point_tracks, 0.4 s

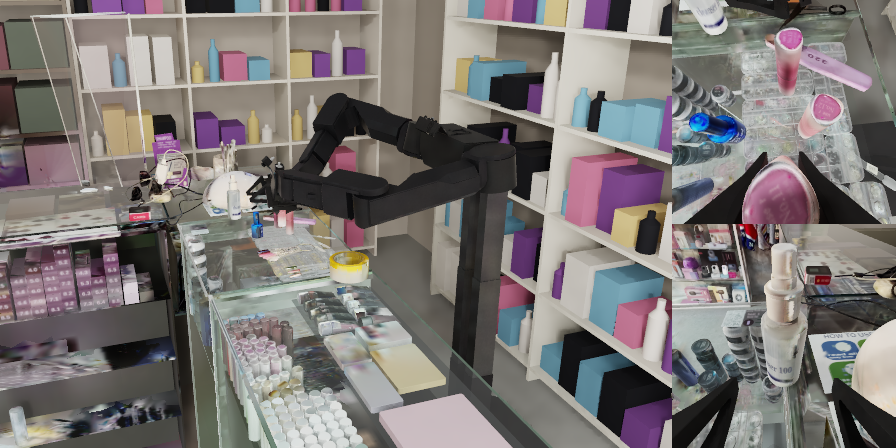R -279 -93 2207, -92 38 -13, -26 -33 90, 73. L -164 -40 2003, -17 48 86, 97 -9 24, 24. Camera 742, 0 -94 -34
0: (285.1, 182.3, 2.222)
1: (253.5, 200.1, 2.165)
2: (249.4, 191.7, 2.249)
10: (285.3, 189.5, 1.899)
11: (288.5, 210.0, 2.008)
12: (274.1, 211.2, 1.997)

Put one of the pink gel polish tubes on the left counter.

0: (285.1, 182.3, 2.222)
1: (253.5, 200.1, 2.165)
2: (249.4, 191.8, 2.249)
10: (285.7, 190.2, 1.889)
11: (284.5, 211.1, 1.994)
12: (277.9, 211.6, 1.989)
